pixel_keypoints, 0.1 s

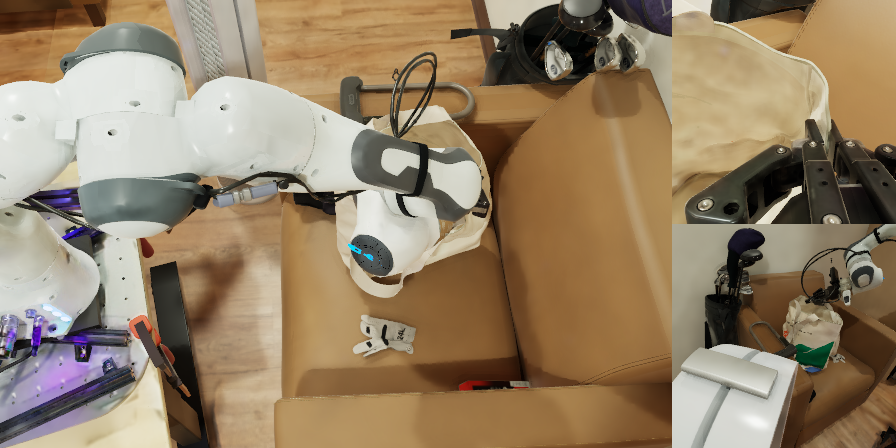R 244 -73 1149, 57 -35 74, 81 40 -44, 8. Camera 1112, -1 -46 -89

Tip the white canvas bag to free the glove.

R611479523635444520645451523
